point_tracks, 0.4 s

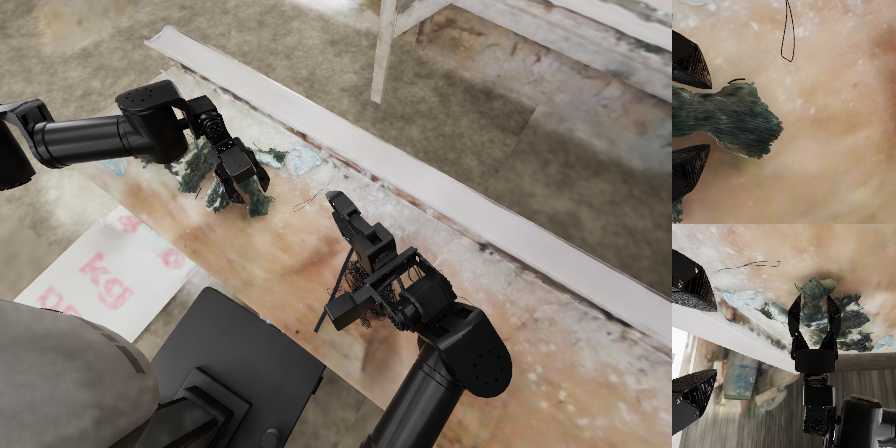R -7 -38 613, -53 -59 60, -21 -60 -77, 55. L -215 -75 815, 15 55 82, -82 53 -20, 53. Camera 755, -1 -36 -93
0: (368.8, 243.5, 0.540)
1: (336.4, 216.7, 0.642)
2: (328.3, 192.0, 0.583)
10: (234.7, 163.1, 0.716)
11: (241.5, 202.7, 0.808)
12: (266.1, 188.4, 0.822)

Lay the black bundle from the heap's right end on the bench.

0: (368.8, 243.5, 0.540)
1: (336.5, 216.9, 0.642)
2: (328.2, 191.9, 0.583)
10: (228.5, 150.6, 0.673)
11: (243.5, 189.9, 0.768)
12: (256.0, 182.7, 0.775)
